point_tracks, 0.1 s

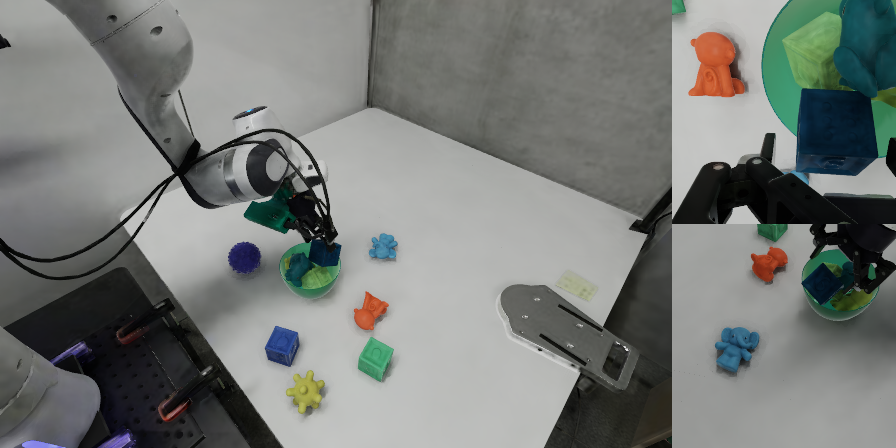R -37 51 797, 35 74 58, -69 -21 69, 82. Camera 706, 1 -73 -68
0: (300.2, 206.5, 0.728)
1: (335.3, 250.8, 0.762)
2: (307.3, 239.9, 0.832)

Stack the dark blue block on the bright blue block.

0: (302.0, 210.6, 0.735)
1: (336.4, 253.7, 0.773)
2: (308.4, 241.8, 0.842)
